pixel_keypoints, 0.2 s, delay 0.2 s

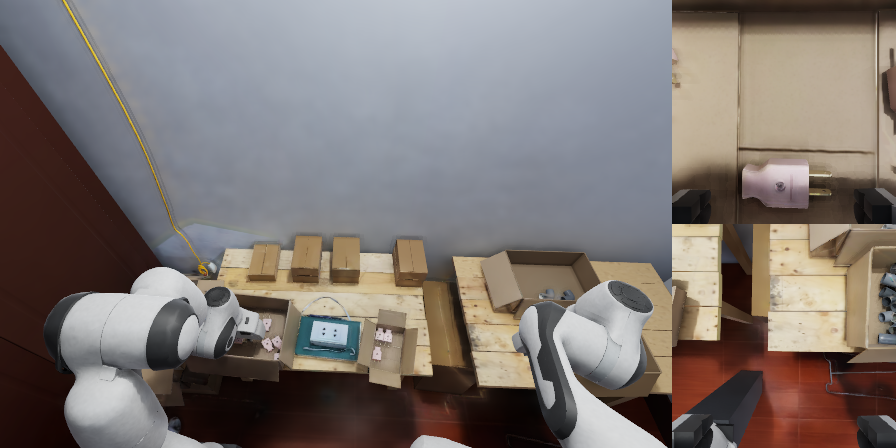R 501 303 799, -2 64 77, 100 3 0, 78. L -330 372 1116, -5 64 77, 99 10 -2, 78. Camera 1140, 0 -64 -77

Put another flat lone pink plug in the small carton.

R739661500689689500731692500 L396647513418672512389667512
